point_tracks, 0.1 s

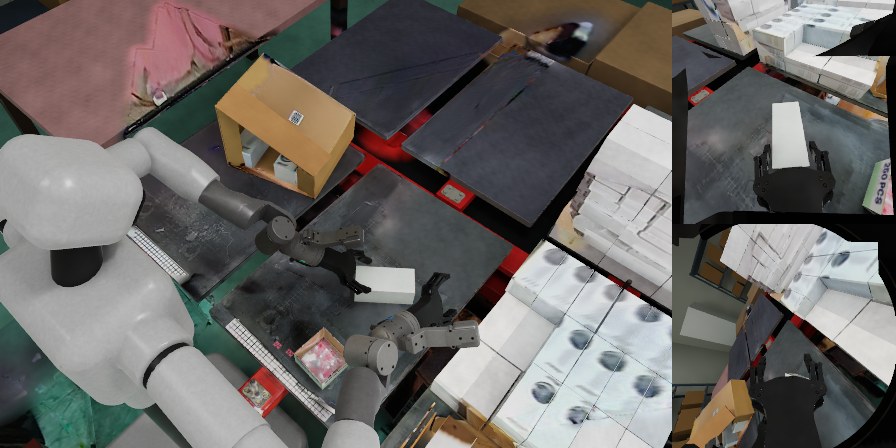R 228 145 1084, 67 -31 68, 21 95 22, 72. L 73 121 1258, 81 38 45, -6 81 -58, 71. Camera 1176, 0 -58 -82
0: (414.7, 320.3, 1.002)
1: (444.2, 274.1, 1.074)
2: (451.8, 315.7, 1.094)
10: (325.3, 257.2, 1.204)
11: (366.3, 292.1, 1.232)
12: (367.3, 258.5, 1.285)

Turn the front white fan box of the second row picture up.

0: (414.8, 320.2, 1.002)
1: (444.2, 273.8, 1.074)
2: (451.8, 315.7, 1.094)
10: (326.8, 259.7, 1.215)
11: (365.6, 295.5, 1.246)
12: (366.6, 261.8, 1.300)
